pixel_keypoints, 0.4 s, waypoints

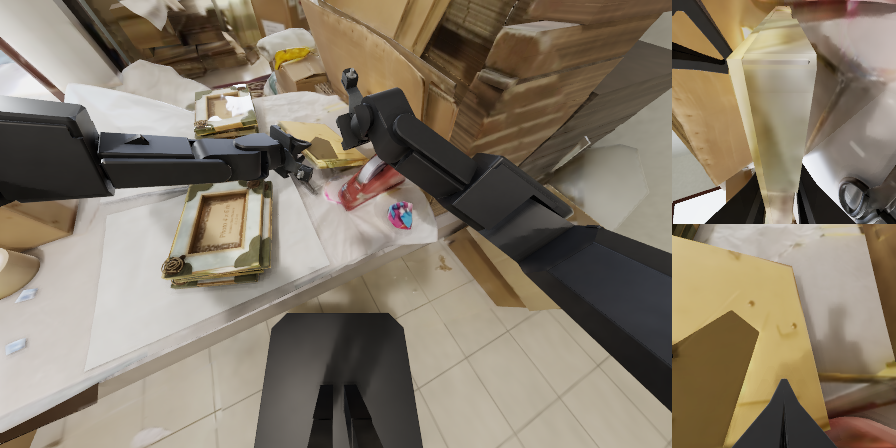R 32 -227 488, -29 -18 94, 90 -39 20, 0. L -79 -200 494, 61 -41 68, -28 69 67, 20. Base. Camera 438, 2 -50 -86

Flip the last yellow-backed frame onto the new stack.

R538355407506377417513371418 L413393443458392442460378463 B500500500
